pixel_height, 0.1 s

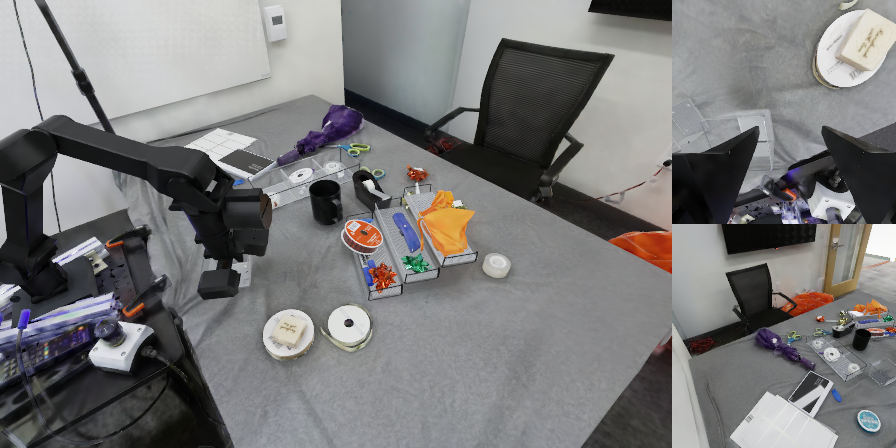R -225 499 430, 2 100 10, 6 9 -99, 72. Camera 606, -4 66 75, 100 5 0

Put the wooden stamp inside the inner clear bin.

R259291097493526491499
